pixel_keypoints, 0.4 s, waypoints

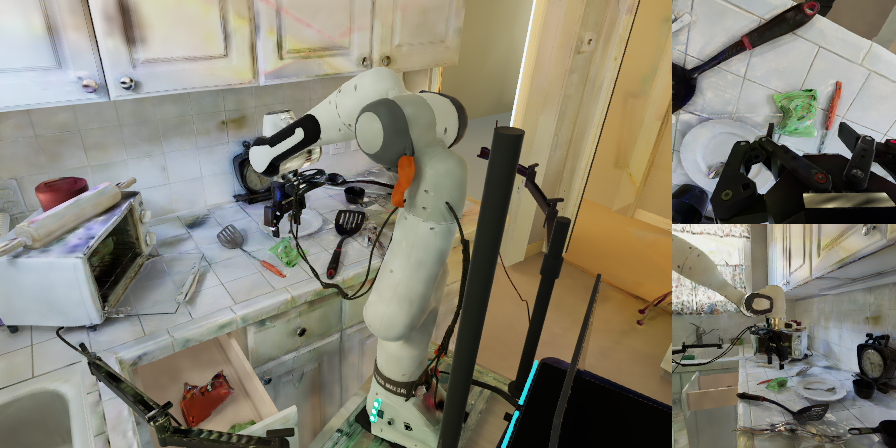R -142 20 1287, 3 88 47, -58 40 -71, 87. Camera 721, 0 -88 -47

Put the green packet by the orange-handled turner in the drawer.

R449491537463534534440556537
